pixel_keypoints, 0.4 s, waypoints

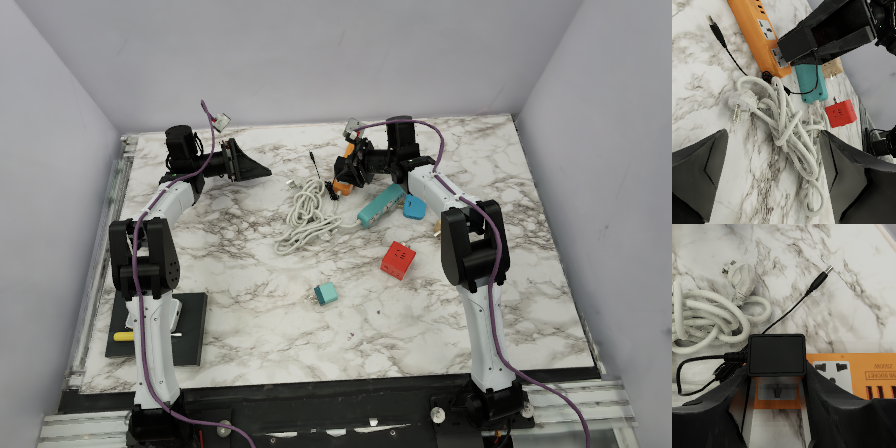R 17 -139 996, -87 -10 49, 33 -84 42, 35. L -179 -135 969, 95 -22 23, 25 11 -96, 75. Camera 889, -1 -45 -89

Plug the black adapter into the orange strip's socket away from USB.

R549427514505430520508421505 L380433500430419496428420503
